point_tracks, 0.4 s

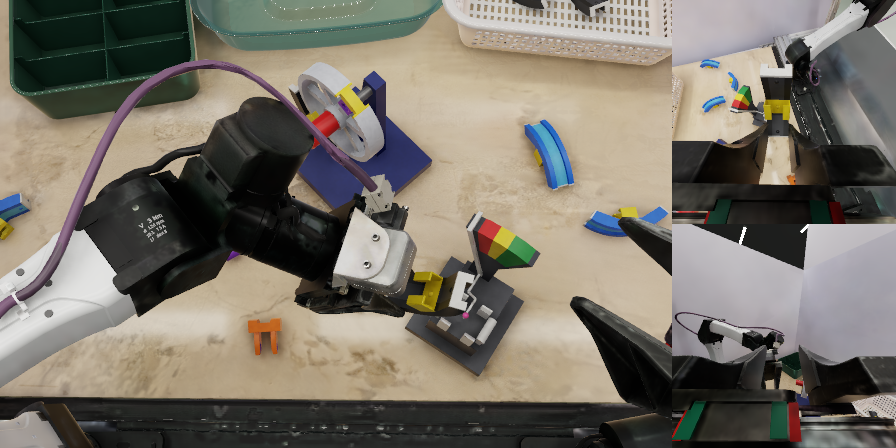R 164 29 392, -72 -58 -38, 55 -81 19, 54. L 57 59 614, 89 37 28, -30 91 -28, 30. Camera 848, -1 -33 -94
0: (731.5, 380.2, 0.437)
1: (593.7, 329.6, 0.385)
2: (655.5, 222.0, 0.399)
10: (276.9, 241.0, 0.581)
11: (392.3, 317.0, 0.607)
12: (407.3, 264.5, 0.621)

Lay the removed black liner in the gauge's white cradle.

0: (733.3, 378.1, 0.437)
1: (596.6, 325.4, 0.384)
2: (659.3, 218.4, 0.399)
10: (316.8, 240.1, 0.585)
11: (393.6, 317.6, 0.650)
12: (408.2, 282.9, 0.660)
